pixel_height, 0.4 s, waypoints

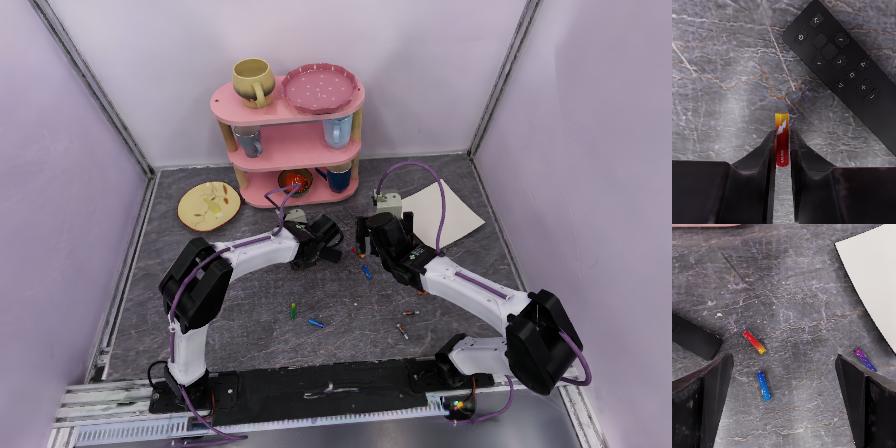R 105 776 505, -7 50 86, 100 -1 9, 85. L -111 886 489, -26 82 51, 92 5 38, 9. Camera 925, -1 82 57, 100 1 0

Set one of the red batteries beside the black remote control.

R379235149 L297264020513480502491
